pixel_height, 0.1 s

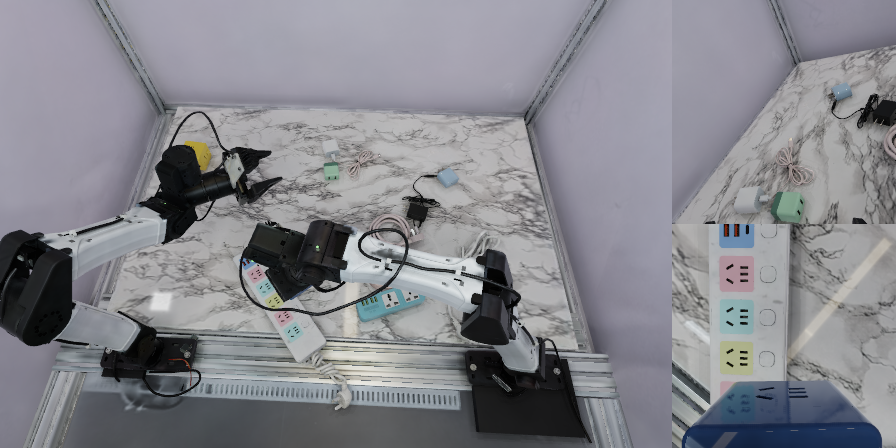R -93 705 260, -26 93 24, 79 7 61, 59. L -144 638 478, 88 14 46, 39 36 -85, 59. Camera 872, -1 88 47, 100 1 0

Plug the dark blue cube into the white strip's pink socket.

R284286158507505500459 L270165247501504499500
